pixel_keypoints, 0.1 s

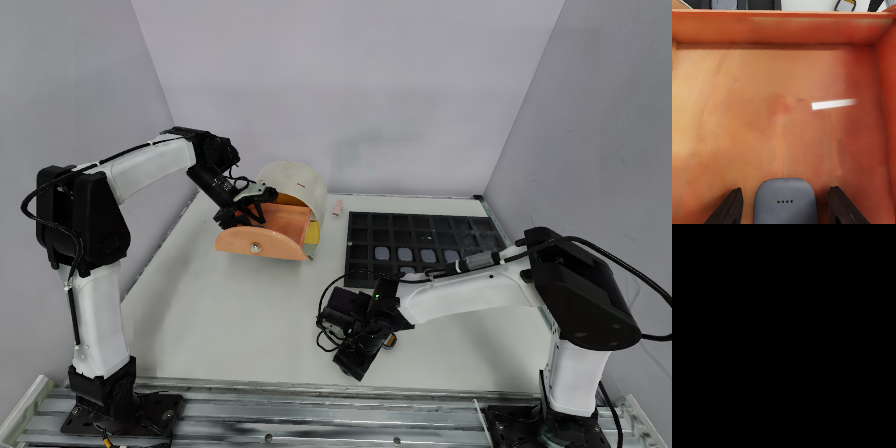R 43 295 648, -16 67 72, -56 54 -63, 66. L -195 8 718, 55 69 47, -13 63 -77, 58. Camera 672, 2 -75 -66

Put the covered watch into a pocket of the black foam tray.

R532666500528678497510721504 L386450500417518504426491496
